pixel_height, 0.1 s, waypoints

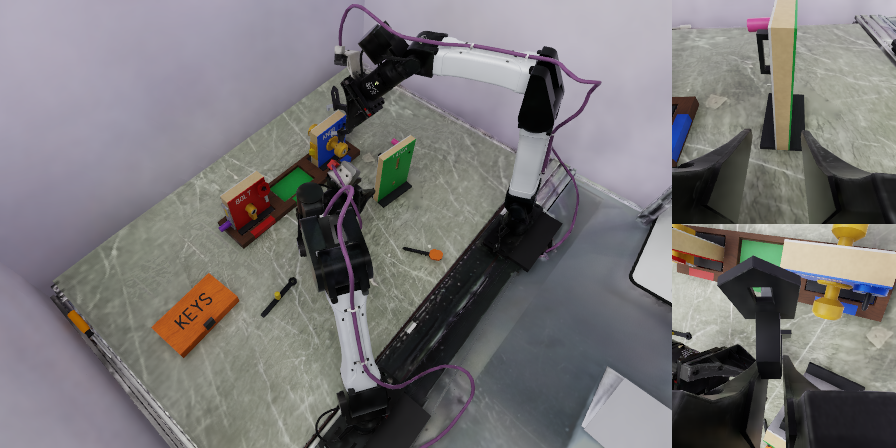R 36 730 760, -68 73 7, 48 37 80, 13. L 73 833 650, 73 -2 69, 69 0 -73, 44. Camera 939, 0 84 54, 100 0 0

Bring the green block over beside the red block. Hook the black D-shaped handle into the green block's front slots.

R350125205500500499487 L367186099498504501501
